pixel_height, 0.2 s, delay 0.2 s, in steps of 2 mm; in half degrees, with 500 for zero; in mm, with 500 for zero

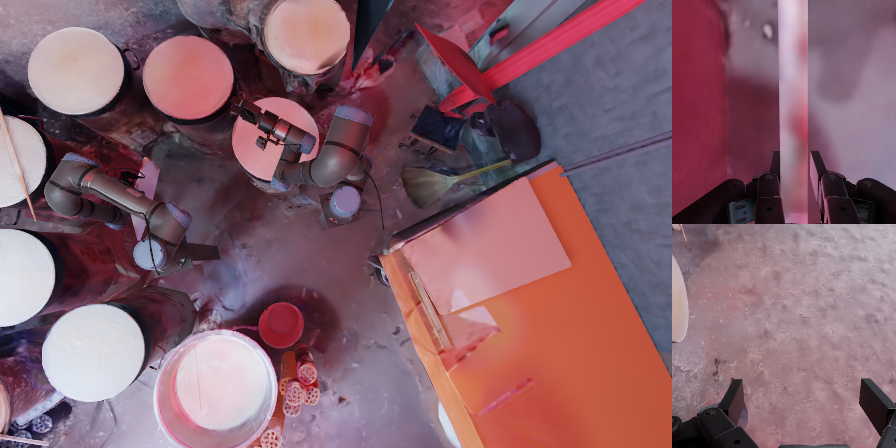R -236 1257 530, -90 -19 39, 18 -98 -8, 87. L -904 2142 349, 1 100 3, 98 -1 -20, 24. Camera 2408, 10 99 9, 99 -10 0

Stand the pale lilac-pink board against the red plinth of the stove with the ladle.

R231103576500500500501 L139195118500500500476
